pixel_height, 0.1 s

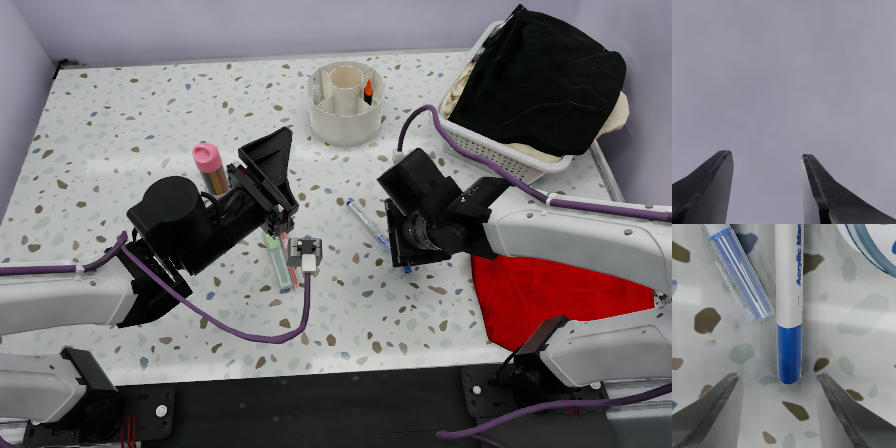R 108 669 356, -13 86 49, 98 5 18, 34. L -72 480 414, 72 0 70, -16 97 17, 30. Camera 718, -1 85 52, 100 1 0

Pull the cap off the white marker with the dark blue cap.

R407258029493497492501 L285146238500500500501
